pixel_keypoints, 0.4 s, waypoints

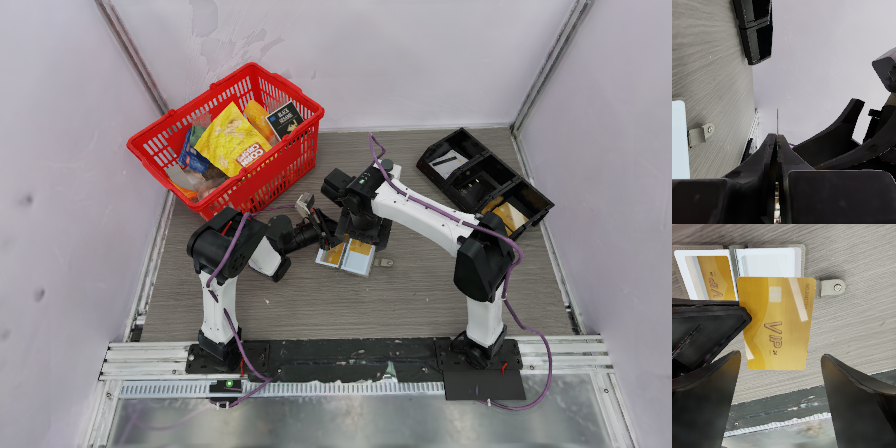R 67 46 919, 13 27 95, 95 24 -19, 71. L 39 16 959, 91 -36 20, -2 -52 -85, 0. Camera 952, -3 -50 -86

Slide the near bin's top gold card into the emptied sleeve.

R539516480511526475551525499 L458530509500502512500505505
